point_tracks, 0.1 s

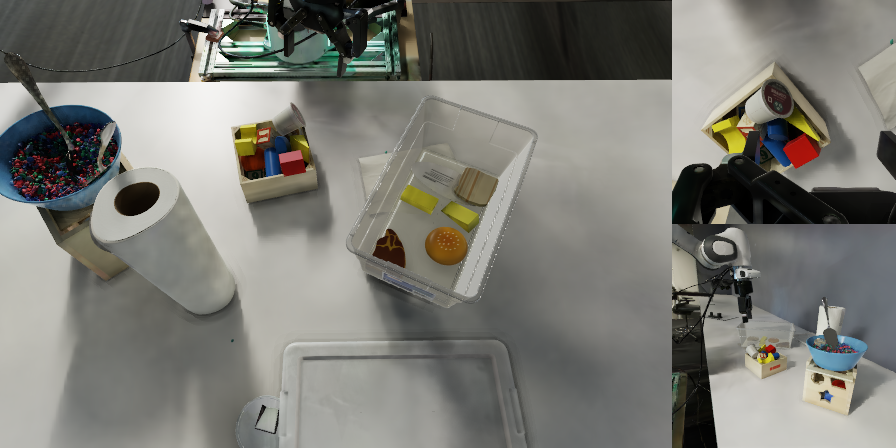R -33 -249 673, -8 56 83, 90 41 -18, 87. Camera 670, -1 -48 -88
0: (318.6, -13.1, 0.574)
1: (284.8, 53.1, 0.683)
2: (345.6, 76.3, 0.663)

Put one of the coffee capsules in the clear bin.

0: (309.8, -0.6, 0.581)
1: (285.1, 57.6, 0.699)
2: (335.5, 88.8, 0.666)
